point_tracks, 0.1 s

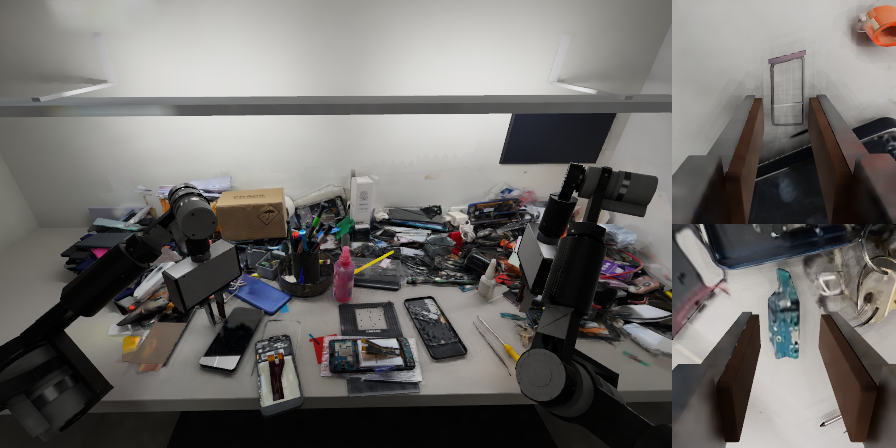R 415 174 709, 0 87 50, -28 48 -83, 24. L -267 208 718, 0 86 51, 58 -41 70, 19. Base. Camera 557, 0 -86 -50
0: (540.1, 258.3, 0.649)
1: (521.0, 295.6, 0.728)
2: (525.1, 309.3, 0.691)
10: (205.8, 274.6, 0.657)
11: (224.1, 311.3, 0.731)
12: (209.6, 321.9, 0.704)
base: (0.000, 0.000, 0.000)

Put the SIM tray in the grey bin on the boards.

0: (540.3, 258.3, 0.649)
1: (521.1, 295.7, 0.727)
2: (525.1, 309.2, 0.691)
10: (205.9, 275.2, 0.659)
11: (224.1, 311.7, 0.734)
12: (209.6, 322.4, 0.706)
base: (0.000, 0.000, -0.001)
